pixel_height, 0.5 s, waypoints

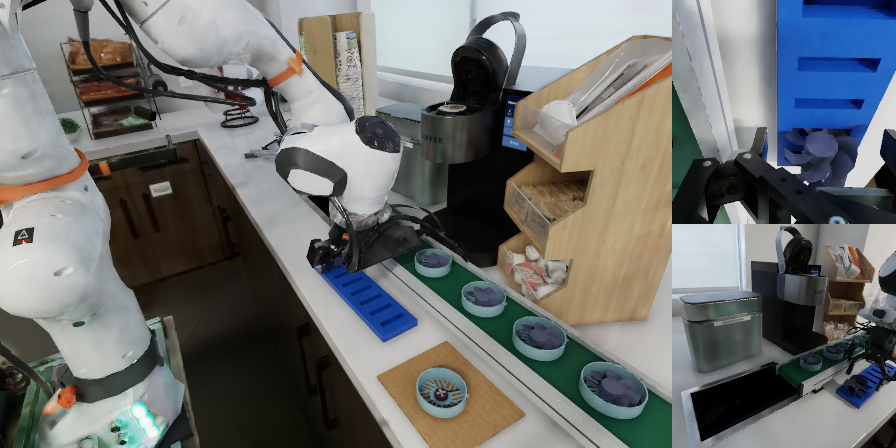R -39 457 673, -23 88 42, -87 0 -49, 80. Camera 488, -5 48 88, 100 10 0

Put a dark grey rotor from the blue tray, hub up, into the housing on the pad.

R339262031500500501460
